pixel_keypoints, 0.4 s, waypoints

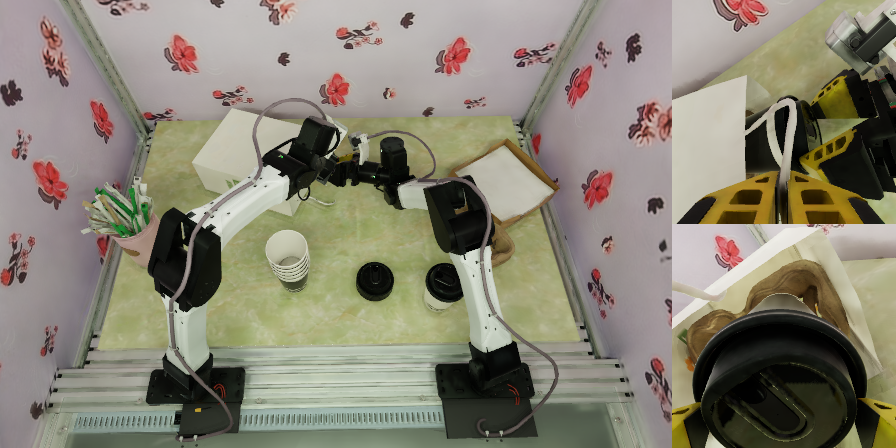R -15 -152 1113, -92 -20 33, 38 -37 85, 74. L -39 -163 992, 13 -32 94, 84 54 6, 4. Camera 965, 0 -51 -86

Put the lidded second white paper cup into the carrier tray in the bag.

R529423507481416514495404506 L474413503486404503480398504
